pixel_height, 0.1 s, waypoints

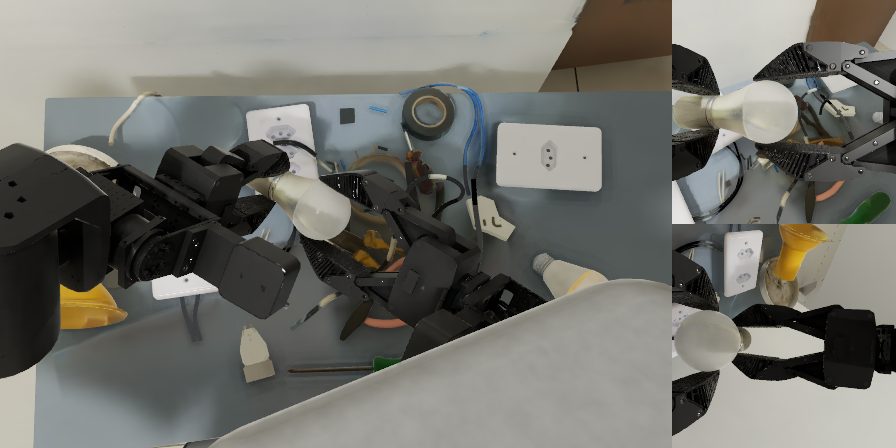R -19 735 217, -78 26 57, 32 -61 73, 58. L -62 747 246, 43 81 39, -38 55 -74, 31. Camera 908, 0 96 26, 100 0 0

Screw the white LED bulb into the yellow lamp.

R319210173548483465459 L274184161500500500469
